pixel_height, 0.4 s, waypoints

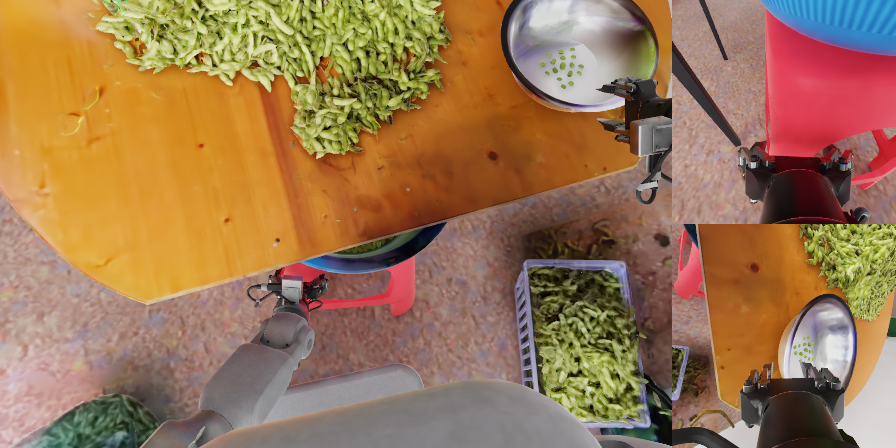R 422 810 482, -14 79 60, -19 -62 76, 46. L -81 1323 344, 5 76 64, 100 0 -7, 88. Camera 1634, 0 94 33, 100 0 0

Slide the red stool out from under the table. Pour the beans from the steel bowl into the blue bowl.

R600105818500501500499 L302268303500500500500
